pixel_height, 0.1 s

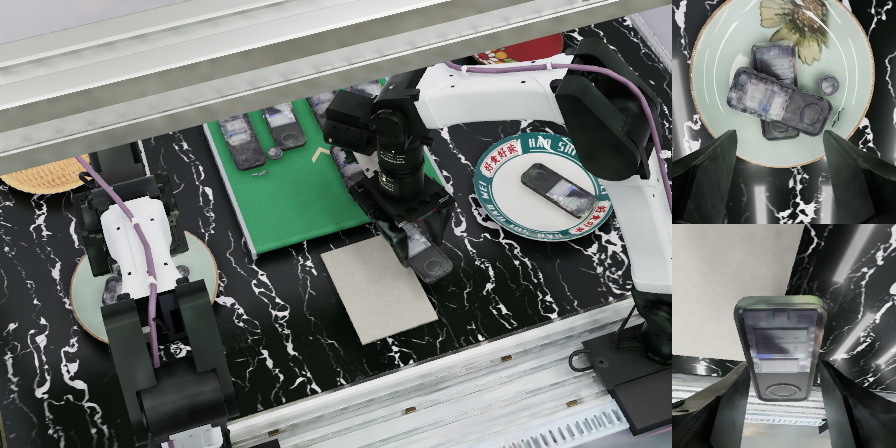R 105 1133 827, 5 100 -1, 82 -3 57, 46. L -253 1080 773, -19 83 52, 94 0 33, 64. Camera 1198, 0 80 61, 100 0 0

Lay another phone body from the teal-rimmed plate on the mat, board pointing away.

R383261056501528504455 L137255118500500500501
